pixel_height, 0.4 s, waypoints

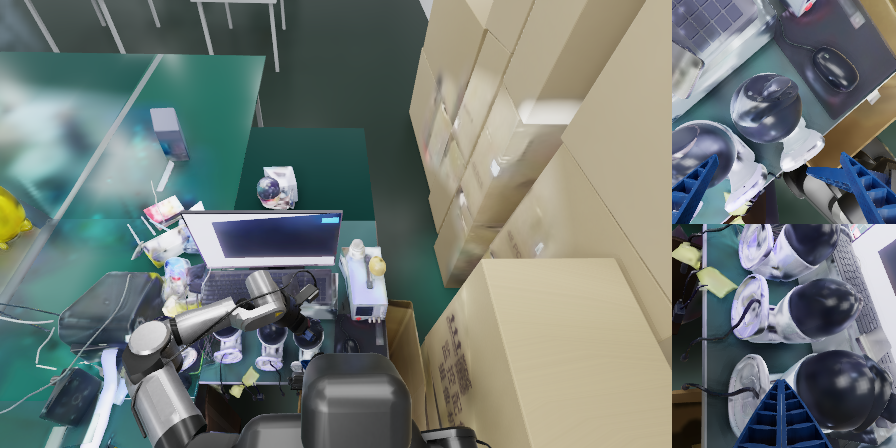R -68 1162 377, -58 60 55, 11 -61 78, 0. L -81 1073 455, 26 95 16, 77 -11 -63, 101. Camera 1294, 2 77 63, 100 -3 0

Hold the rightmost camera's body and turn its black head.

R305363128 L302327213496502506500
